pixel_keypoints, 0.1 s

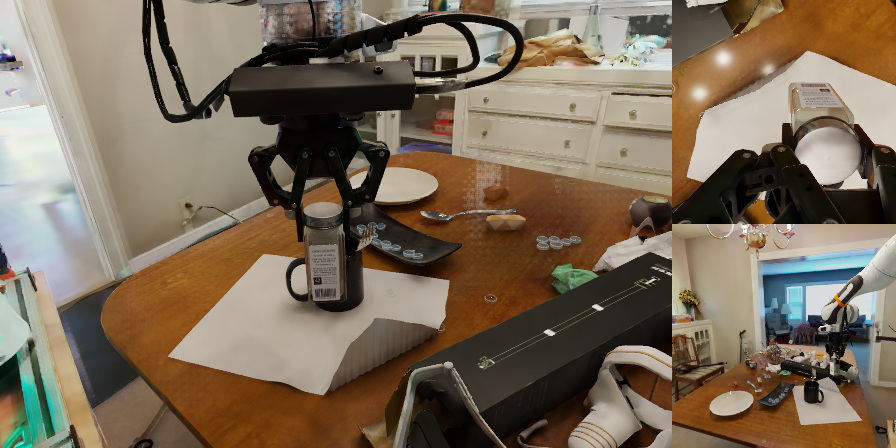R -13 5 461, 4 90 44, -100 5 1, 44. Camera 420, -6 -89 -46

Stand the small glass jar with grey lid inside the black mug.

R464323597485475590465477590
